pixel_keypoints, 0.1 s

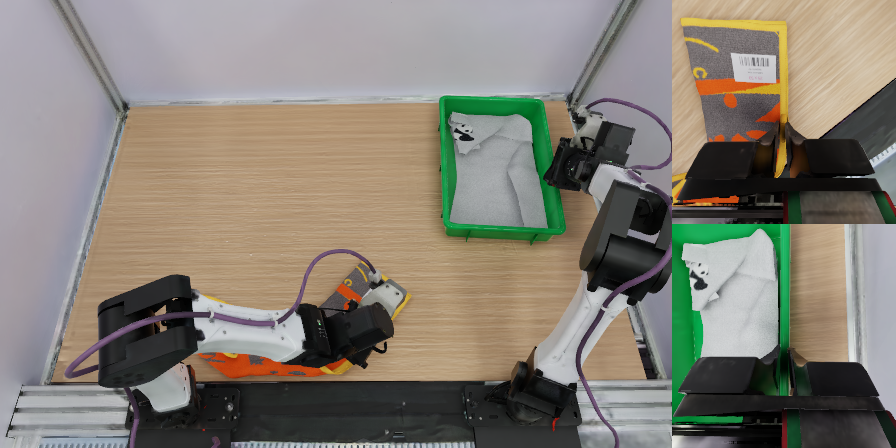R 477 -108 1094, -4 -29 96, 99 13 8, 12. L 58 225 946, 45 4 89, 74 53 -40, 9. Camera 954, -2 -50 -86

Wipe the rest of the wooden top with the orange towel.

R741445500710427500718428500 L476673533499660542490652535
